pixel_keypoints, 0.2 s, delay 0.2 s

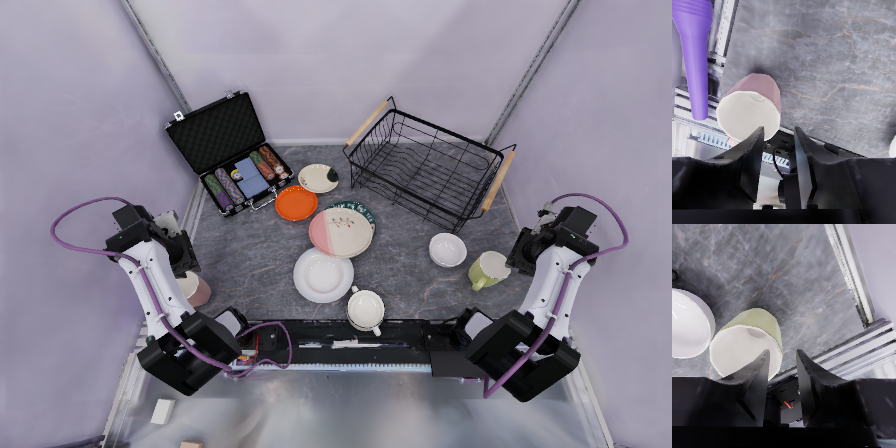R 480 110 747, 27 14 95, 85 43 -30, 30. L -387 121 742, -11 24 97, 91 -37 20, 31. Camera 851, -3 -49 -87

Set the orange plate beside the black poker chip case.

R687562457655557466677574466 L358552540389543534371562542
